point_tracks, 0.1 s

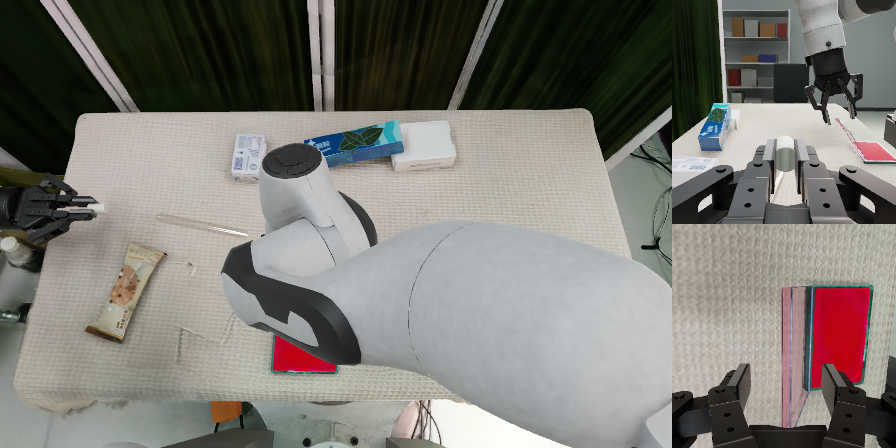R -57 120 770, -2 59 80, -2 80 -59, 50. L -432 -27 760, 100 0 -1, 0 93 -37, 13. Camera 859, 1 -37 -93
0: (300.2, 256.3, 0.673)
1: (304.6, 275.8, 0.791)
2: (302.2, 311.8, 0.749)
10: (14.9, 208.6, 0.761)
11: (82.5, 217.2, 0.754)
12: (86.5, 199.7, 0.766)

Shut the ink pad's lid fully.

0: (301.7, 256.3, 0.671)
1: (306.0, 275.6, 0.788)
2: (303.7, 311.7, 0.747)
10: (15.3, 208.7, 0.758)
11: (83.9, 214.7, 0.754)
12: (86.7, 202.6, 0.762)
